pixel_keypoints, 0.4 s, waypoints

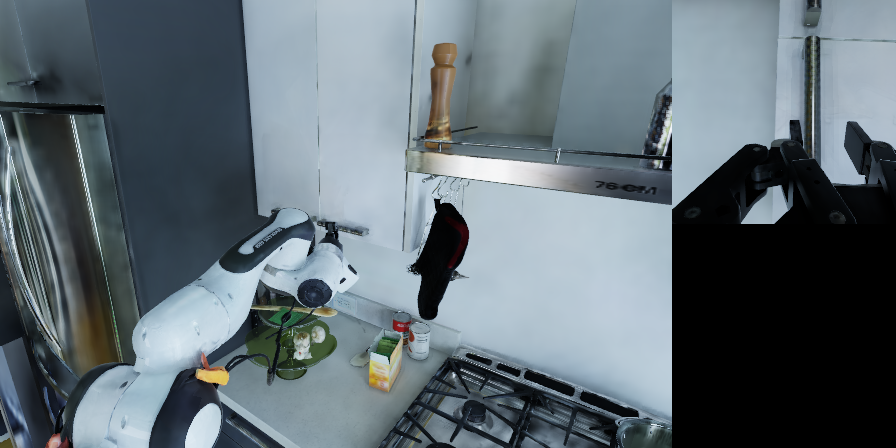R -3 31 1109, 12 -32 94, -2 -95 -32, 38. Camera 912, 0 -95 -32

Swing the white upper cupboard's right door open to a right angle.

R497527560502521555502490553
